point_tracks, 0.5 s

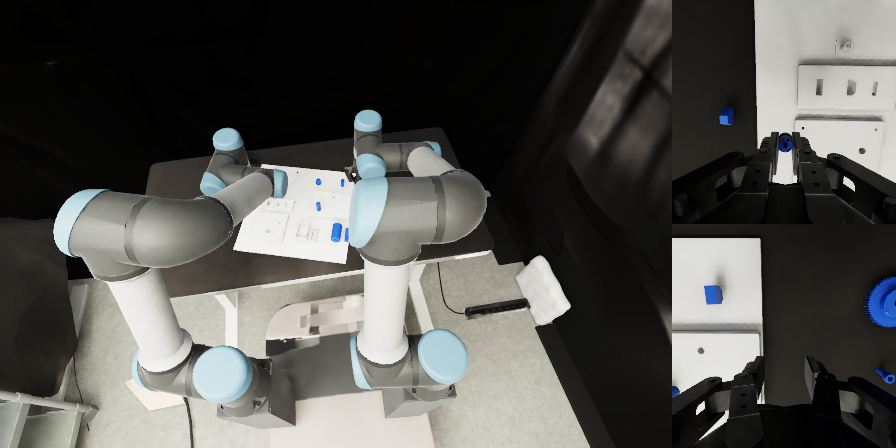R 96 -131 1238, 2 53 85, 99 11 -9, 36. L -292 -80 1231, 2 53 85, 99 11 -9, 12. Camera 1076, -2 -53 -85
0: (365.5, 162.1, 1.136)
1: (355.8, 185.0, 1.240)
2: (372.1, 186.5, 1.235)
10: (242.1, 178.2, 1.129)
11: (255.1, 201.1, 1.230)
12: (246.0, 200.1, 1.233)

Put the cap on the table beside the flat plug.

0: (316.9, 169.4, 1.106)
1: (312.2, 192.4, 1.210)
2: (326.6, 193.8, 1.206)
10: (218.5, 200.5, 1.149)
11: (231.5, 221.1, 1.250)
12: (225.9, 220.5, 1.252)
